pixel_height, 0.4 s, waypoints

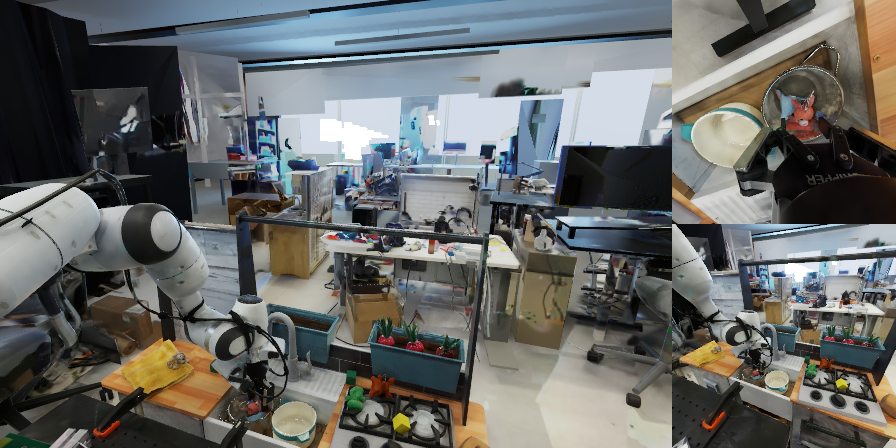R -236 767 795, 0 100 0, -76 0 65, 62. Camera 840, 0 26 97, 100 0 0

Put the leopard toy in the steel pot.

R239380152500501499501
